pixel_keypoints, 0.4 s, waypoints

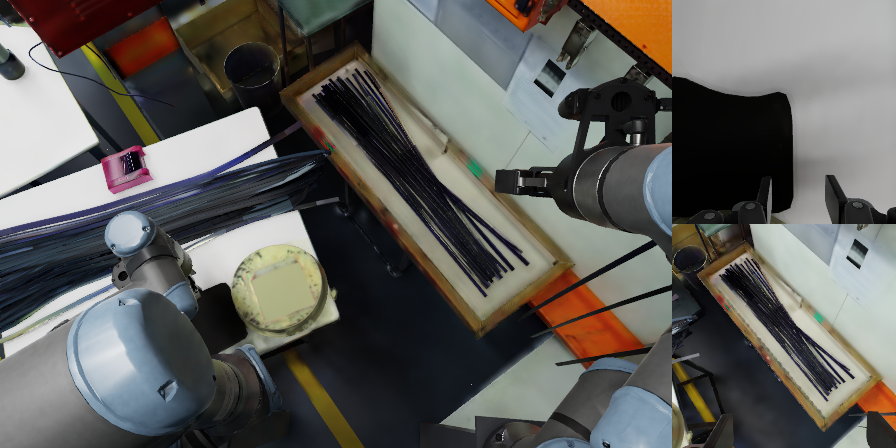R 269 -56 611, 4 -12 99, 100 4 -4, 88. L -314 127 1032, 4 37 93, -40 -85 35, 40. Camera 1072, -4 -36 -93

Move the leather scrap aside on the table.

L340568499355571500364612498
